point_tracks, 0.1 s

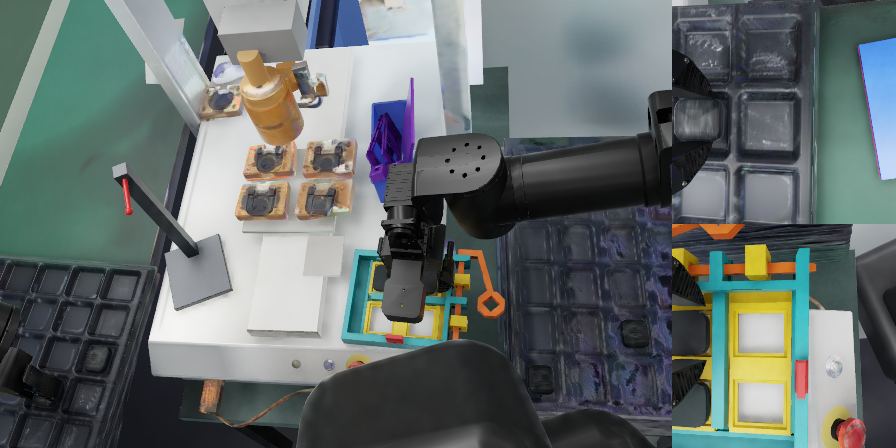R 132 87 1005, 22 48 85, -96 -4 27, 44. L -448 256 1023, 18 48 86, -97 -5 23, 37. Camera 967, -18 -47 -86
0: (414.7, 245.9, 0.903)
1: (445.4, 283.3, 0.996)
2: (402.9, 280.6, 1.013)
10: (-5.7, 368.2, 0.920)
11: (26.9, 389.2, 1.030)
12: (59.2, 393.3, 1.017)

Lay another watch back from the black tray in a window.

0: (414.7, 245.9, 0.903)
1: (445.4, 283.2, 0.996)
2: (402.9, 280.7, 1.014)
10: (-5.6, 358.8, 0.896)
11: (44.5, 381.7, 1.001)
12: (55.6, 382.7, 0.995)
